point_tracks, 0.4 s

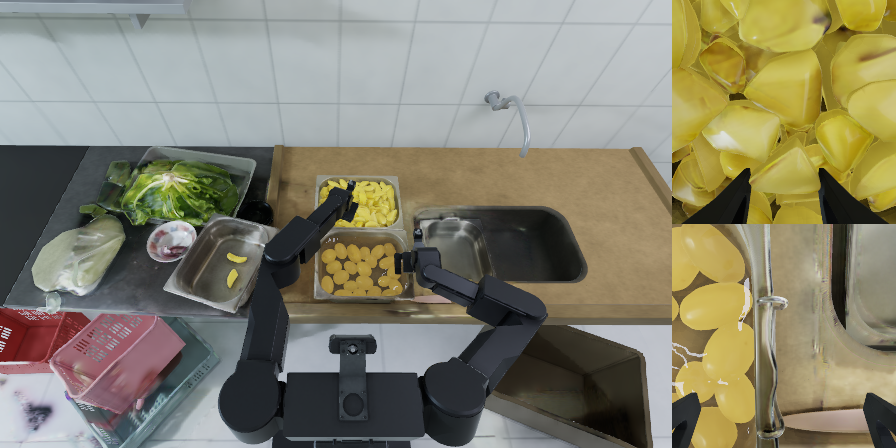R 260 143 1195, 0 28 96, 100 0 0, 100. L 29 -28 1327, 9 35 93, 92 33 -21, 41. Camera 1352, 1 -56 -83
0: (422.0, 260.2, 1.080)
1: (395.8, 266.8, 1.195)
2: (431.5, 266.9, 1.196)
10: (341.6, 203.5, 1.215)
11: (351.6, 219.2, 1.321)
12: (336.2, 213.9, 1.333)

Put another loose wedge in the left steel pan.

0: (422.0, 260.2, 1.080)
1: (395.7, 266.9, 1.195)
2: (431.4, 266.9, 1.196)
10: (341.2, 200.0, 1.203)
11: (351.1, 216.1, 1.309)
12: (336.1, 210.8, 1.321)
